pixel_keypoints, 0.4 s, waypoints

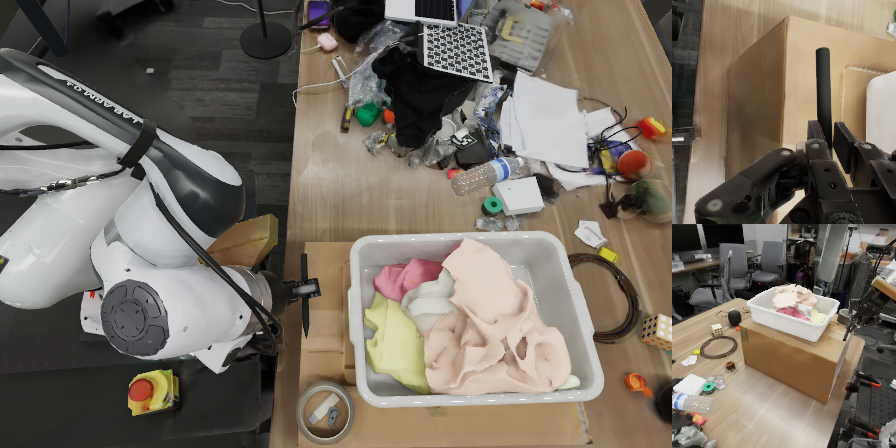R -58 108 698, 37 9 92, 91 -26 -34, 10. Camera 1008, 1 -46 -89

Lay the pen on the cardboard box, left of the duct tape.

R447590555478587542488585546
